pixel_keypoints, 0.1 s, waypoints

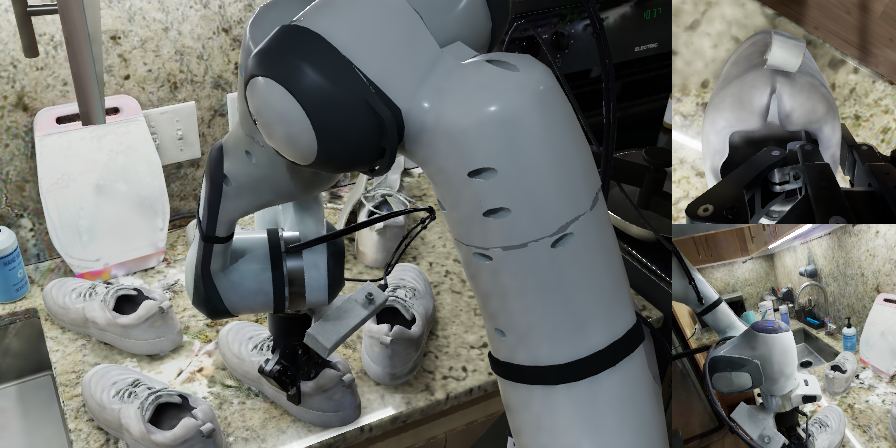R -53 238 1123, 1 86 50, -60 41 -69, 19. Camera 883, 0 -82 -57

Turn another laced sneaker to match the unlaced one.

R459618482467717477458728488
